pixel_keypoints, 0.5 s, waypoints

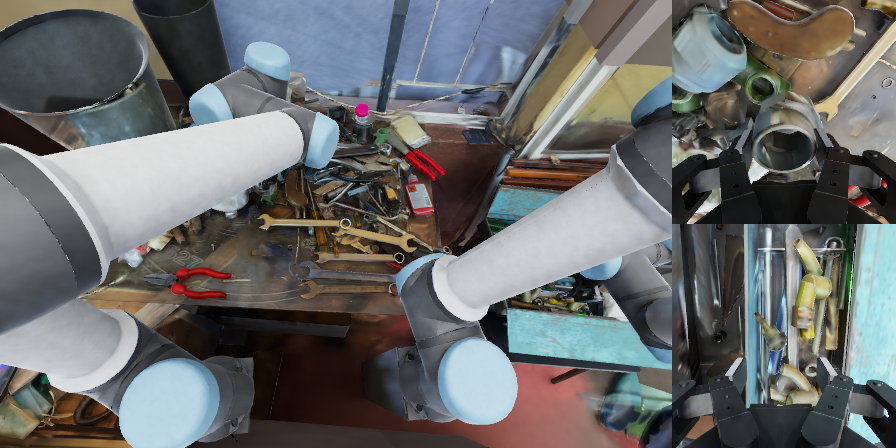R 607 156 763, -3 48 88, -7 87 -48, 60. L -186 -118 711, -25 56 79, 45 79 -42, 49. Camera 706, 3 -48 -88

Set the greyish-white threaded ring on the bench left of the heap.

R762565499721568497729607502 L429370485429434499426421476
